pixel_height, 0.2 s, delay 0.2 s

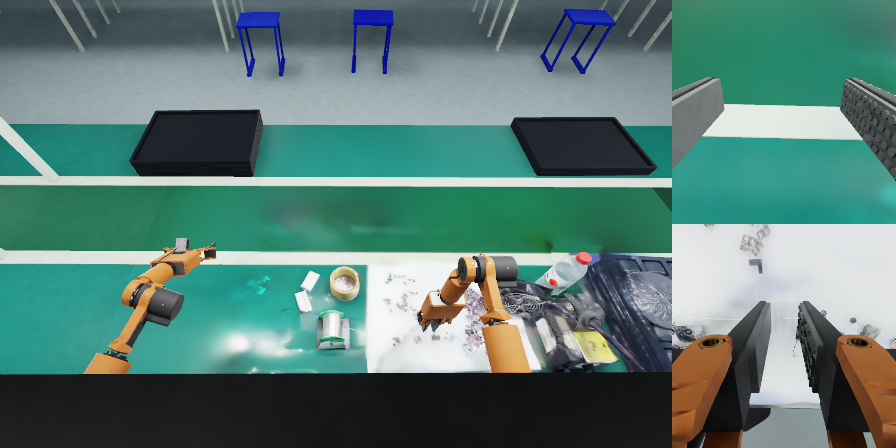R 259 888 296, 1 100 -1, 100 0 5, 18. L -397 798 502, -1 66 75, 100 -1 1, 72. Base. Camera 925, 0 81 59, 100 0 0

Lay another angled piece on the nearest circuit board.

R419319026500495501501 L201246126 B500500500
